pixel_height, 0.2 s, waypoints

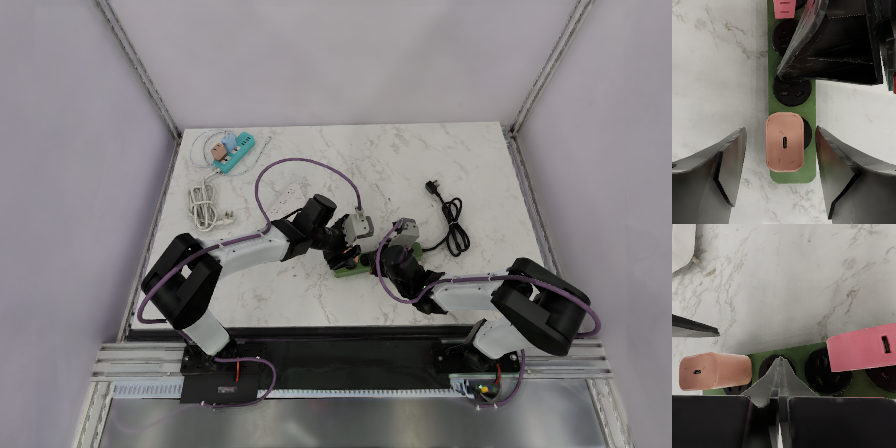R 71 897 430, -32 46 83, 89 44 10, 0. L 12 875 425, 73 67 16, 20 1 -98, 55. Camera 949, -3 86 50, 100 3 0

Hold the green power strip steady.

R373256046498499499500 L350255064498499502499
